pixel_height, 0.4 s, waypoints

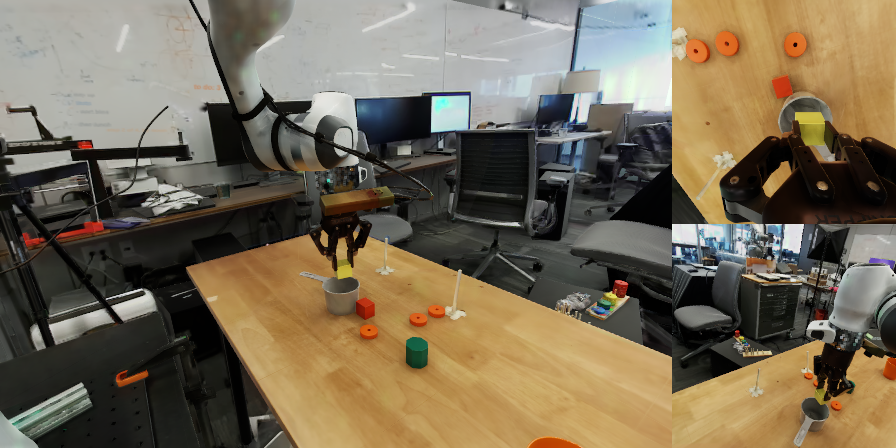R -2 305 665, 1 100 2, -95 2 -31, 34. Camera 425, -2 31 95, 100 5 0

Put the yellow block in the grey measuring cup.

R339263115497501501466
